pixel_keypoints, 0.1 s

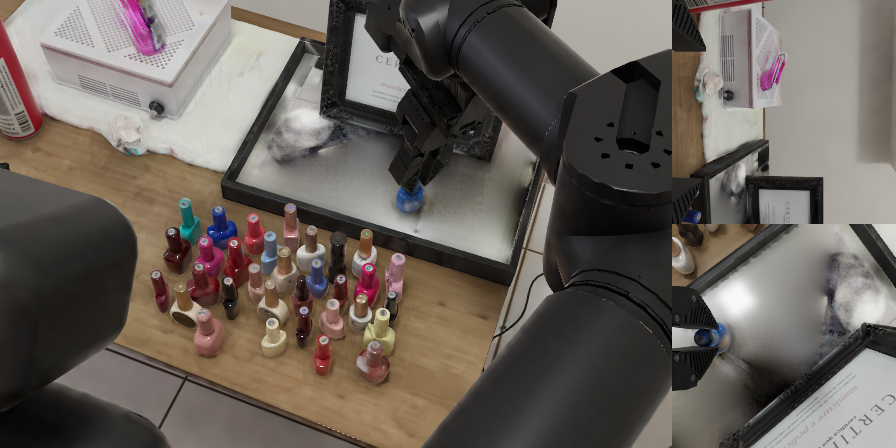R 100 -60 999, -10 43 90, 86 -42 30, 17. L -318 -48 906, 42 -57 70, 89 38 -23, 108. Camera 871, 2 -56 -83

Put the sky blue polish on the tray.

R598353502570434505584425500
